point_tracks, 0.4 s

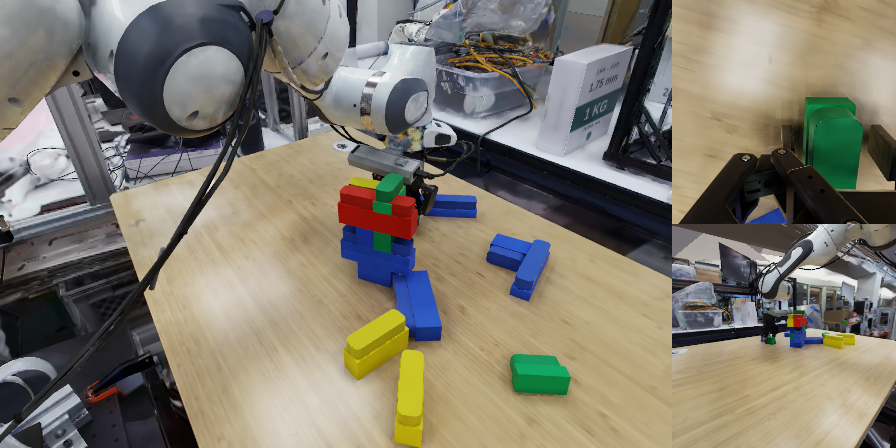R 139 -11 872, 3 84 55, -76 -34 56, 57. Camera 494, -6 -83 -55
0: (405.3, 166.8, 0.806)
1: (417.7, 224.8, 0.850)
2: (386.8, 212.6, 0.893)

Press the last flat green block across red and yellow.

0: (406.2, 166.7, 0.807)
1: (420.0, 224.3, 0.850)
2: (389.1, 212.8, 0.894)
